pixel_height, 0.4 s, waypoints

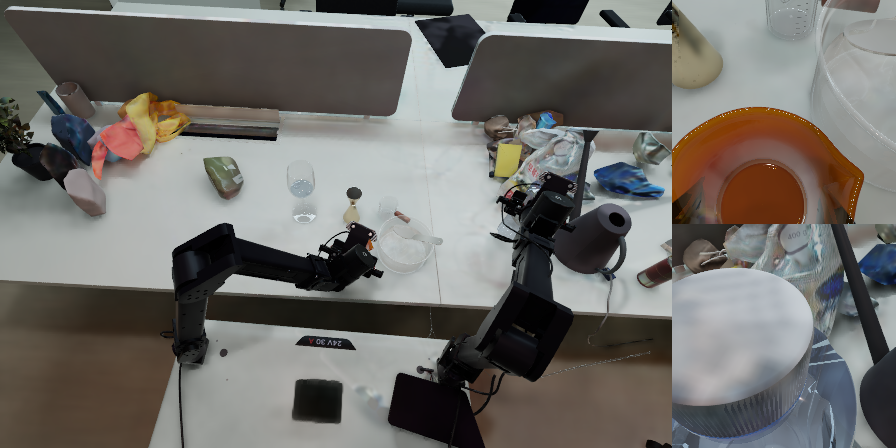R 511 699 505, 46 42 78, 86 0 -50, 55. L 81 838 434, 35 61 71, 89 1 -46, 51. Camera 897, 2 85 53, 100 -2 0

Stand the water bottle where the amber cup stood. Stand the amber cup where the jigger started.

R503190271516446496485 L305256056500486501485
